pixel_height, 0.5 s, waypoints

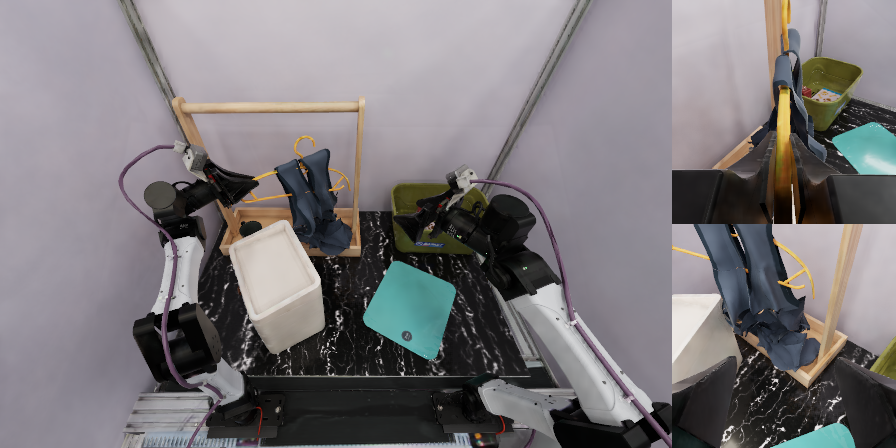R 172 422 444, -66 0 75, 75 1 66, 81. L -219 402 533, 82 -18 55, 56 0 -83, 11. Camera 869, -1 73 69, 100 1 0

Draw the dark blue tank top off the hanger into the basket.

R411209447500500500501 L294183469503502500489
